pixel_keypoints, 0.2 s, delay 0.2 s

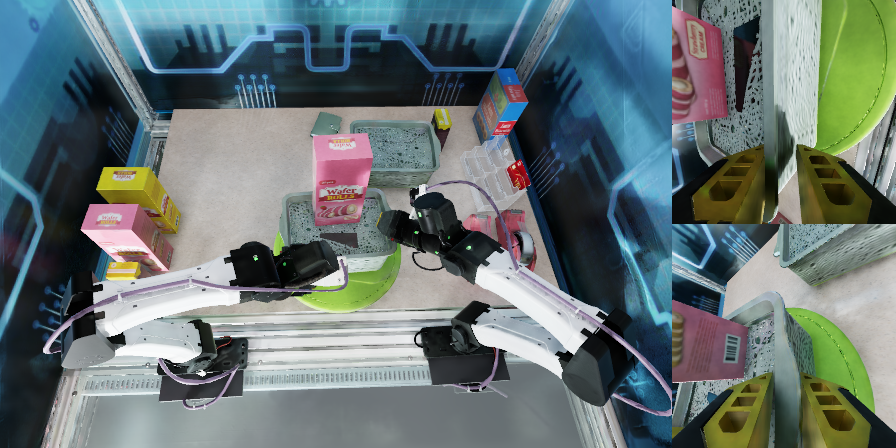R 115 -3 879, -54 -23 81, 76 27 58, 19. L -61 82 813, 19 -9 98, 4 100 9, 23. Camera 931, 2 -48 -87

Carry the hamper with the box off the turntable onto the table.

R578473443535448444541452434 L439526439462513444461499444
